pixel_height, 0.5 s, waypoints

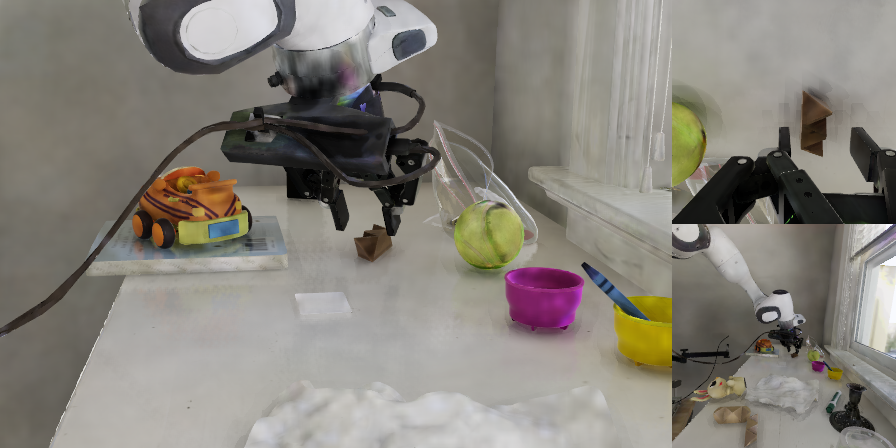R 30 183 788, 20 85 48, -93 1 38, 49. Camera 220, 0 23 97, 100 0 0

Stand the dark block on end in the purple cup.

R372238018501500500499
